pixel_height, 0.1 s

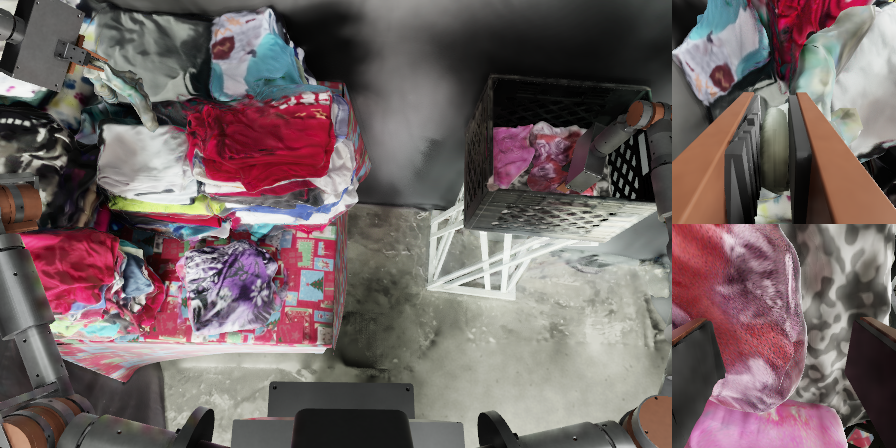R 593 1131 564, -9 100 -1, -39 -5 -92, 54. L -451 738 610, 42 86 29, -39 46 -80, 10. Camera 1268, 0 93 36, 100 0 0

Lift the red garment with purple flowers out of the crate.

R566179137500499500501 L096062530500500500490
